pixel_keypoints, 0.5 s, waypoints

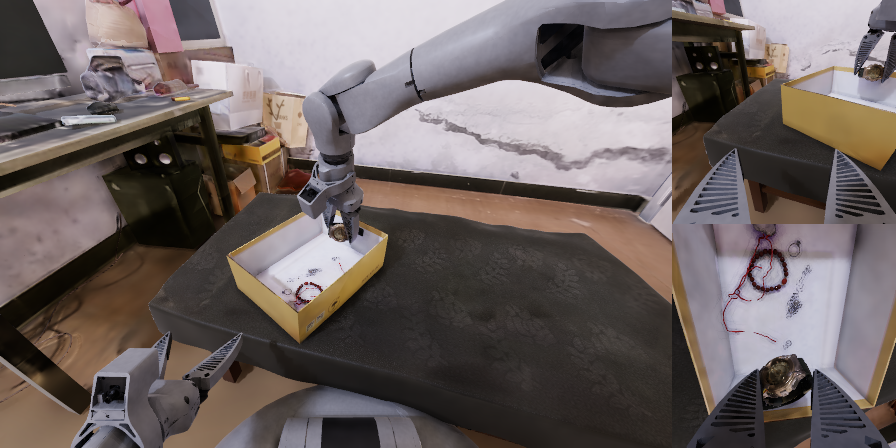R 12 18 701, 6 61 79, -74 -50 44, 67. L -243 213 498, -1 -20 98, 100 2 1, 119. Base. Camera 538, 0 -81 -58

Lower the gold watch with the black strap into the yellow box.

R495490547516543539494522539 L329751500408673500329671500
